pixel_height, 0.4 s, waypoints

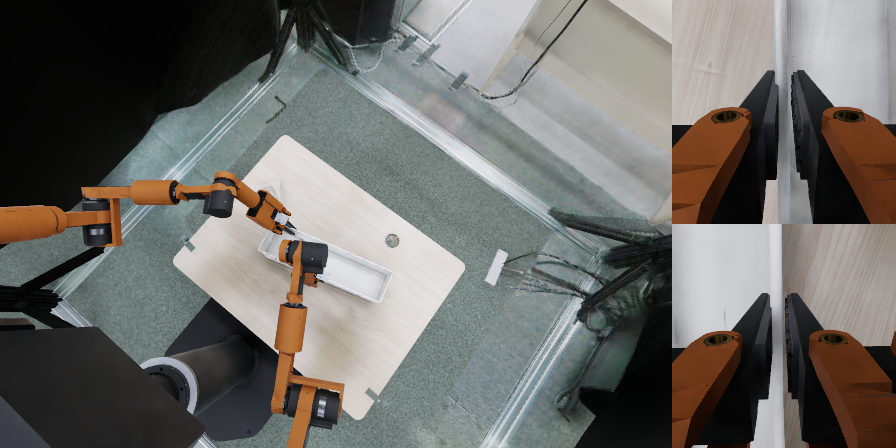R -45 1095 105, 20 98 -9, -40 0 -92, 6. L -140 1094 254, 37 91 -16, -40 0 -92, 6. Camera 1202, 0 97 24, 100 0 0

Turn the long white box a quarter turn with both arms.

R317281099500519500494 L297229101499520500494
